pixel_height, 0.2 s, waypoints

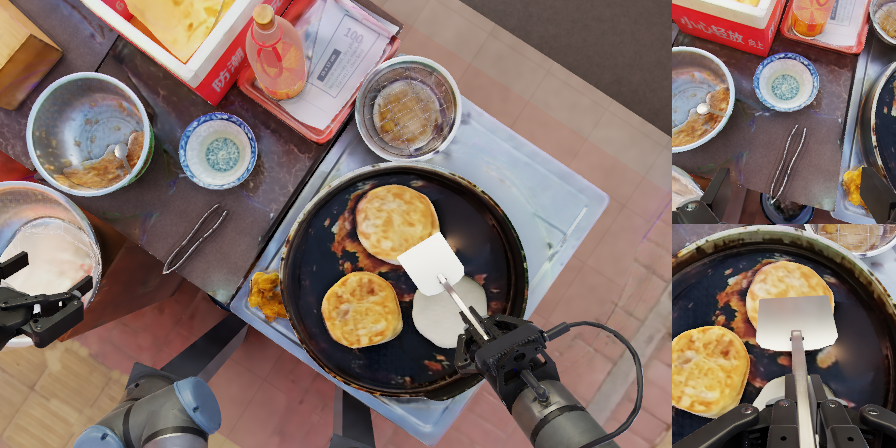R 208 663 -153, -21 89 41, 87 -2 49, 12. L -380 527 -60, 17 88 44, 94 -2 -33, 88. Camera 953, -2 100 0, 100 2 0

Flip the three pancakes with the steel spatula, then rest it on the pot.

R466310287500500500488
